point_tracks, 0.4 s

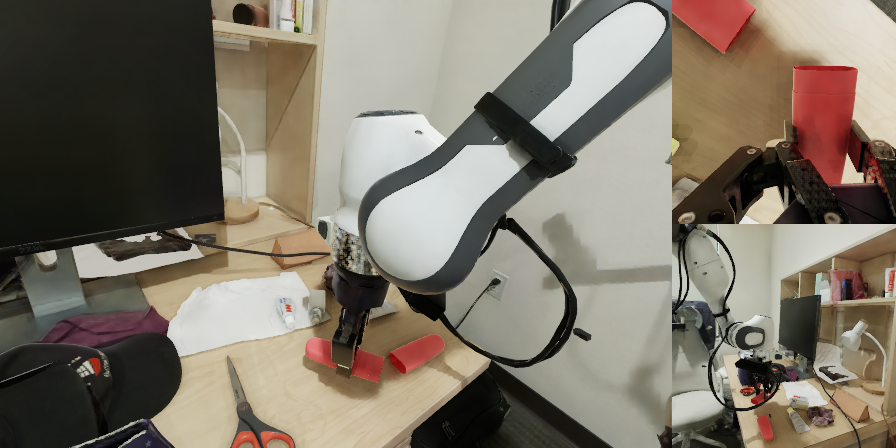R 18 196 497, -10 91 41, -29 37 -88, 40. Camera 440, 9 -90 -43
0: (359.3, 289.9, 0.448)
1: (353.6, 344.0, 0.523)
2: (343.0, 373.2, 0.470)

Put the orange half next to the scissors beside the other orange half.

0: (384.8, 291.7, 0.447)
1: (366.3, 355.3, 0.503)
2: (374.5, 364.9, 0.488)
